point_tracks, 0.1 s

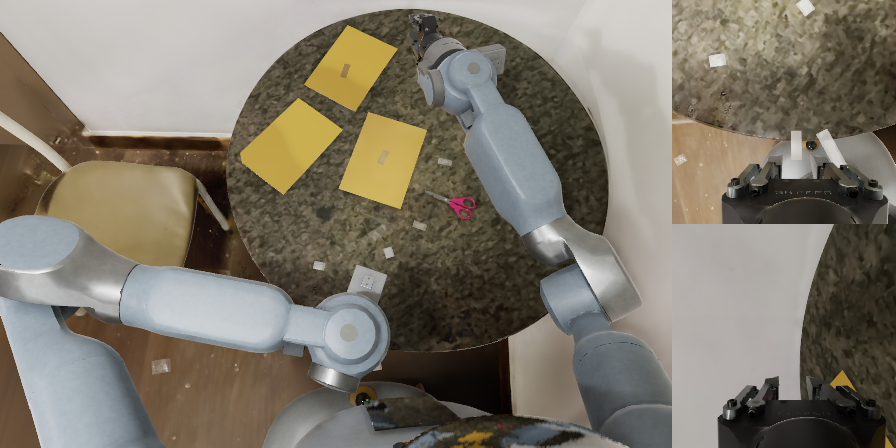R 151 -398 1000, -17 -62 77, 10 76 64, 29. L 24 202 851, 3 26 96, 94 32 -12, 31. Camera 913, 0 -35 -94
0: (430.6, 45.3, 0.908)
1: (411.7, 11.7, 0.985)
2: (411.7, 36.7, 1.016)
10: (349.6, 339.8, 0.736)
11: (364.1, 348.0, 0.848)
12: (335.9, 337.6, 0.854)

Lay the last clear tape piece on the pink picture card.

0: (430.6, 45.1, 0.908)
1: (411.7, 11.2, 0.984)
2: (411.7, 36.9, 1.016)
10: (350.3, 341.2, 0.734)
11: (365.2, 349.6, 0.847)
12: (336.4, 338.8, 0.853)
